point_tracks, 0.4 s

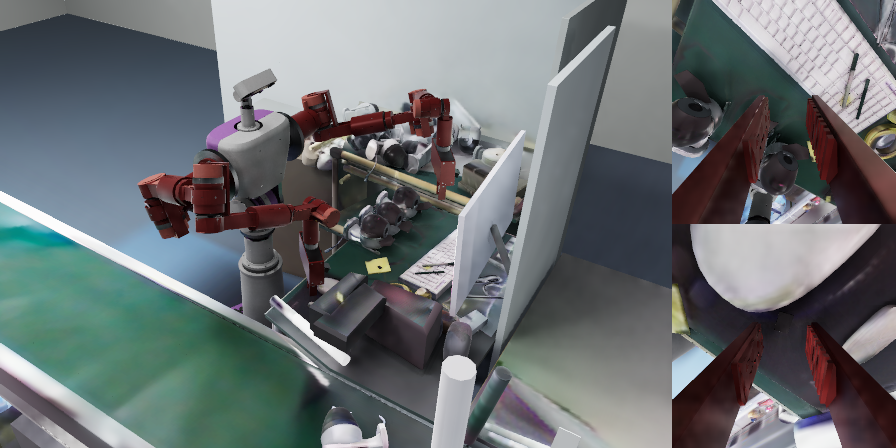R -73 195 1846, -1 83 56, 23 54 -81, 29. L 336 -98 1943, 5 82 57, 4 56 -82, 24. Camera 1229, 0 -83 -56
0: (311.4, 256.5, 1.779)
1: (310.4, 283.1, 1.866)
2: (313.5, 293.3, 1.826)
10: (442.8, 160.2, 1.875)
11: (442.2, 196.9, 1.925)
12: (439.7, 189.8, 1.961)

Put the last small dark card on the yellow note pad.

0: (311.7, 258.4, 1.784)
1: (311.1, 285.0, 1.870)
2: (314.1, 294.8, 1.832)
10: (442.7, 160.9, 1.875)
11: (442.1, 197.7, 1.924)
12: (439.5, 190.4, 1.961)
